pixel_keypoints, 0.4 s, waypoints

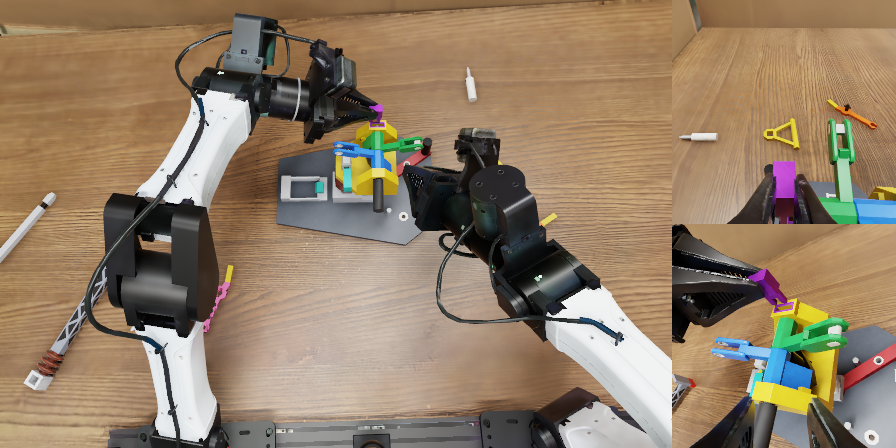R 110 -68 759, -47 -53 70, 84 -2 55, 28. L 46 -163 800, 96 7 26, 2 94 -34, 10. Camera 900, -4 -33 -94

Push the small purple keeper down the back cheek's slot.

R641491484570416483595416481 L451313489536338485536319481
